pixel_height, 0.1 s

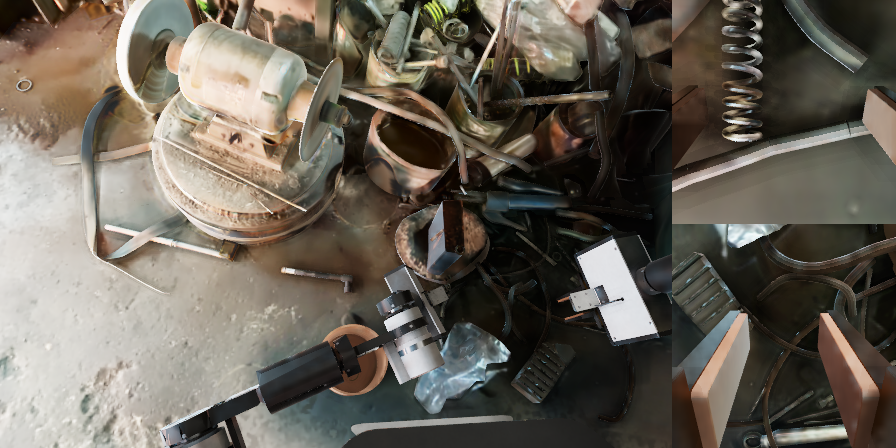R 427 728 151, -12 99 -2, -22 -1 98, 28. L 237 927 193, 39 90 17, 42 -1 -91, 66. Camera 950, 5 93 38, 100 -5 0

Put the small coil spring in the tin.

R569308222500500500498 L425304022500500501491
